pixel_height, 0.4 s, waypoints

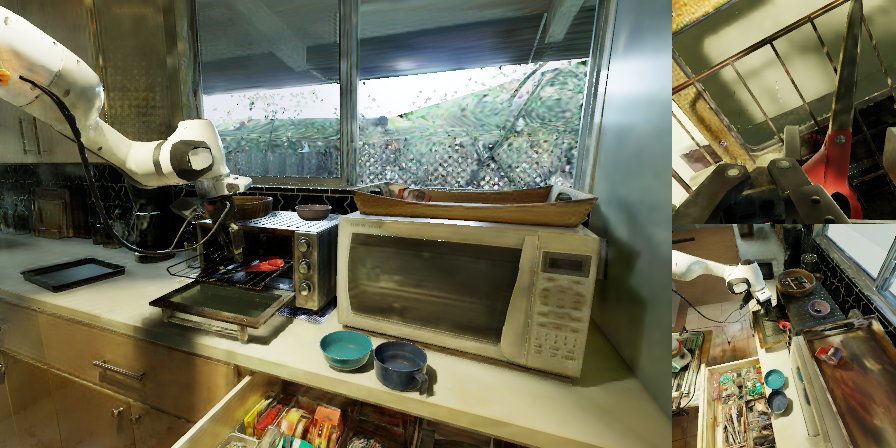R -269 239 841, 15 97 16, -64 -3 77, 48. Camera 433, 0 18 98, 100 0 0

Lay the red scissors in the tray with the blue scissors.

R243266156503501499497
